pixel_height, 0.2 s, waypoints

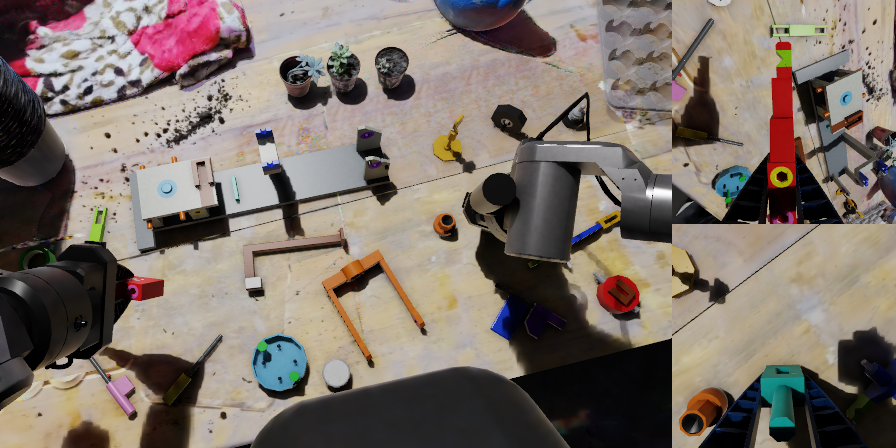R 247 823 267, 10 97 24, 94 -1 -33, 34. L -255 672 138, 6 94 34, 7 -35 94, 20. Camera 841, 0 95 31, 100 0 0

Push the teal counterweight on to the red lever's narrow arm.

R496225018500500500466 L127287169500500500480
